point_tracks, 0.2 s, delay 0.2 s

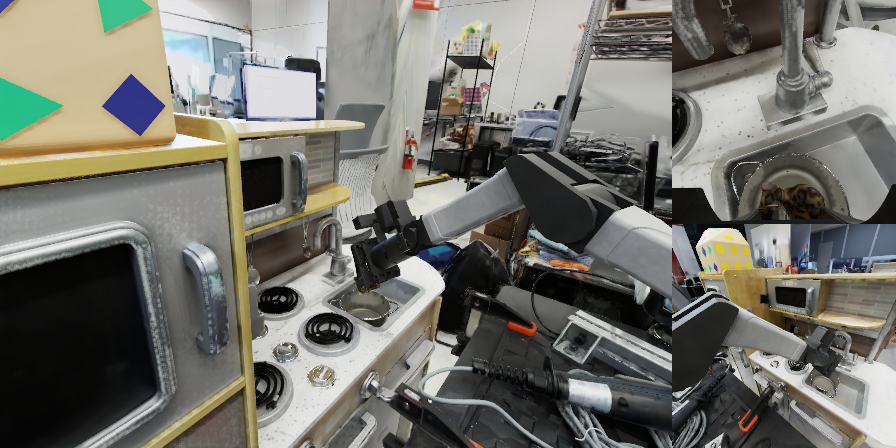R 78 150 803, -43 37 82, 84 -16 52, 47. Camera 481, 5 -93 -36
0: (396.2, 272.6, 0.705)
1: (356.7, 288.5, 0.786)
2: (378.2, 281.6, 0.820)

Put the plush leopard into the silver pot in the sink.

0: (391.1, 287.4, 0.732)
1: (354.2, 300.4, 0.815)
2: (373.1, 294.0, 0.847)
